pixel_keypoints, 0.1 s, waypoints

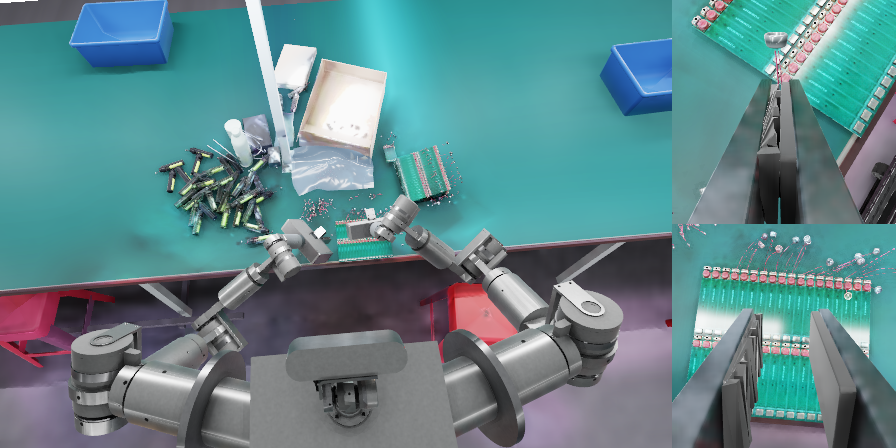R 107 -1 1360, -8 -9 99, 99 -16 6, 19. L -32 57 1420, 49 2 87, 64 67 -38, 1. Camera 1381, -2 -46 -89

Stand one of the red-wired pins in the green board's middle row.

R538505500525501500538498500 L470525498491524500489521497
